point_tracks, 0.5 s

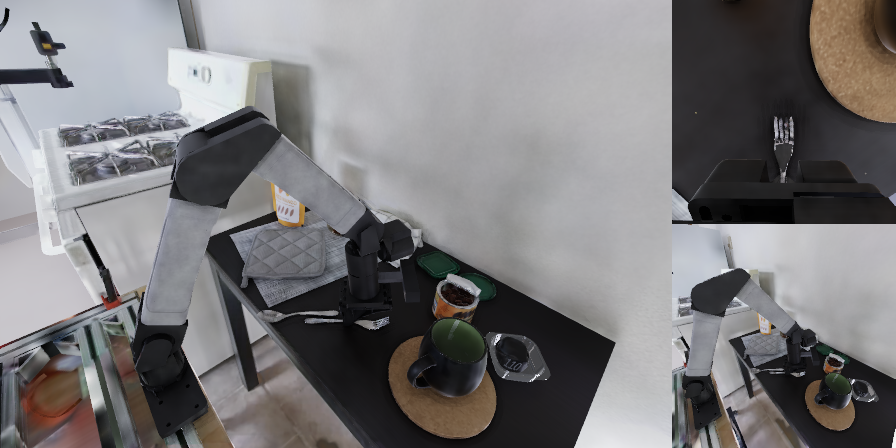R 22 203 654, 12 84 54, -6 55 -84, 4. Camera 539, 1 -84 -55
0: (340.4, 277.9, 0.590)
1: (346.8, 315.5, 0.664)
2: (346.4, 324.8, 0.644)

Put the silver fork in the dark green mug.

0: (351.2, 251.5, 0.527)
1: (364.5, 296.0, 0.598)
2: (364.2, 304.1, 0.582)
